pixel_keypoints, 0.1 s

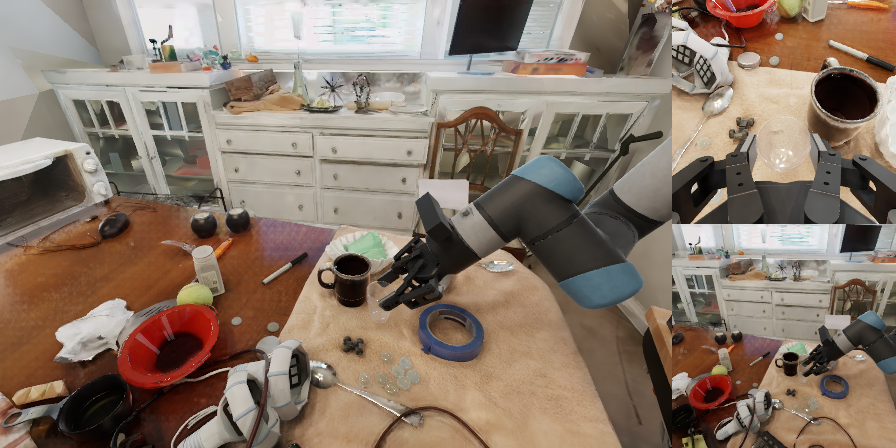R 89 113 516, -68 60 42, 7 -52 85, 47. Camera 451, -1 -85 -52

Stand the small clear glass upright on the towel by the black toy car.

R610548514551611544549595477
